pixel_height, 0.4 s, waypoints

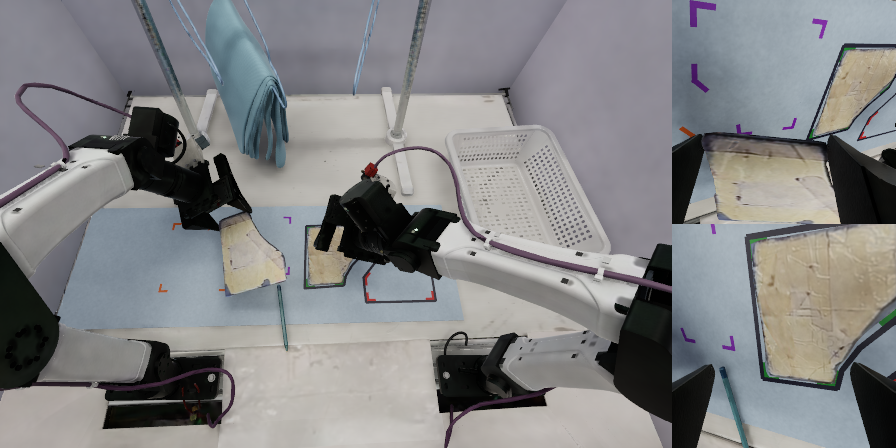R 23 599 250, -37 80 48, 90 44 -4, 90. L -201 582 307, 40 88 26, 85 -46 24, 79. Camera 692, 2 90 44, 100 -3 0

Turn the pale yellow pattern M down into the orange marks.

R340255072499505468501 L201218090484510529459
